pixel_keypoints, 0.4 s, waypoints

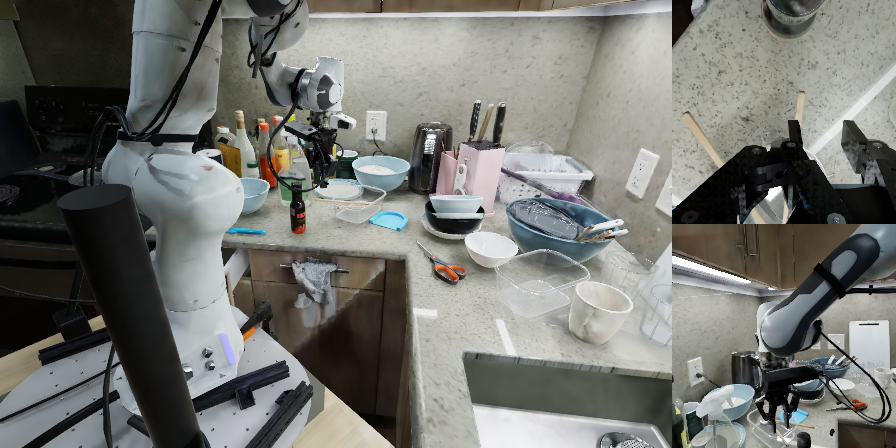R -48 -127 1109, -10 90 42, -56 -40 72, 36. Camera 544, 0 -88 -47

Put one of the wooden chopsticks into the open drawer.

R495390508493450508487443503
